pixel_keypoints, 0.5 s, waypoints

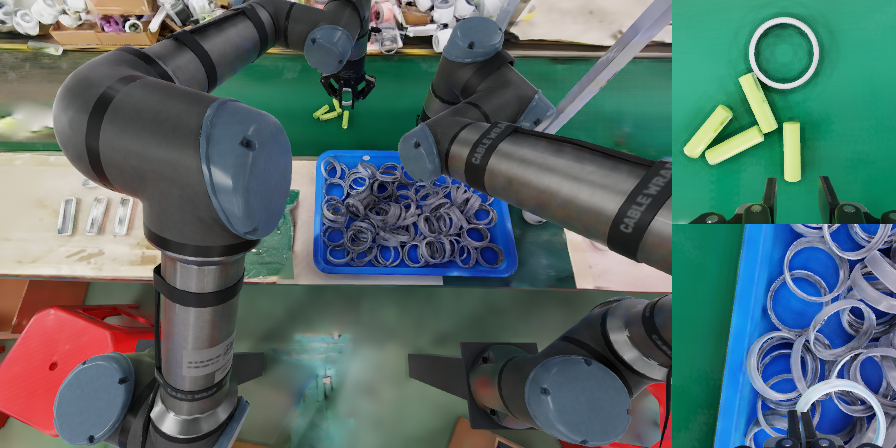R 202 -157 750, 0 36 93, 15 92 -36, 4. L 29 -323 847, 0 36 93, 99 11 -4, 29. Camera 747, 0 -36 -93

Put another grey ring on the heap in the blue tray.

R597363532581399530585420523 L512294573517344564503342563
